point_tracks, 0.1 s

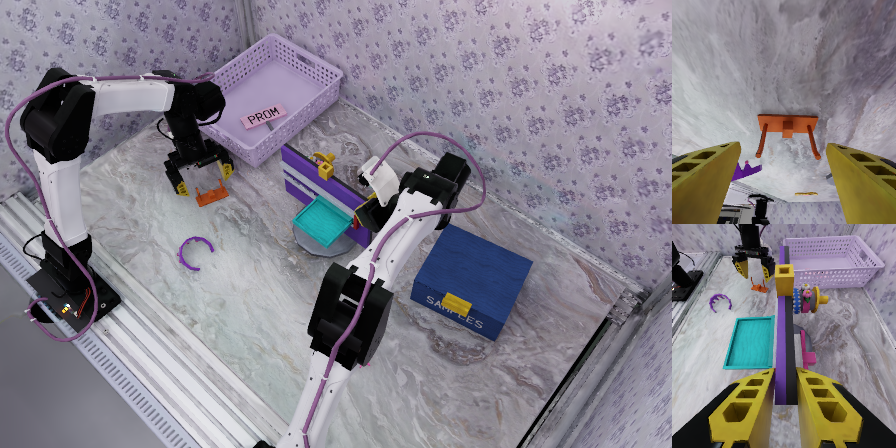R 57 -32 1089, -58 -8 81, 67 -61 42, 18. L -291 -90 1289, 15 73 66, 87 -42 27, 82. Camera 1057, -1 -57 -82
0: (409.9, 210.9, 0.992)
1: (359.8, 213.1, 1.081)
2: (372.8, 201.2, 1.097)
10: (188.8, 139.2, 1.209)
11: (226.8, 174.6, 1.303)
12: (184.4, 193.0, 1.275)

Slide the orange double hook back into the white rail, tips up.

0: (409.8, 210.9, 0.992)
1: (359.8, 213.2, 1.081)
2: (372.7, 201.3, 1.097)
10: (193.4, 143.8, 1.221)
11: (231.0, 179.5, 1.312)
12: (188.0, 196.9, 1.286)
